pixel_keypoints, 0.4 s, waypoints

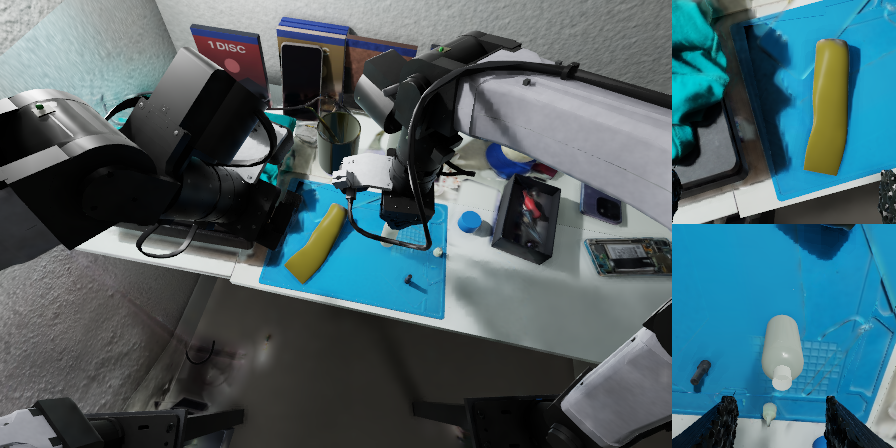R 96 -18 511, -2 46 89, 12 -88 46, 44. L -100 -27 438, 21 3 98, 89 42 -20, 94. Camera 549, 2 -47 -88

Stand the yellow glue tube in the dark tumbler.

R604439423587536440574485437 L386445508
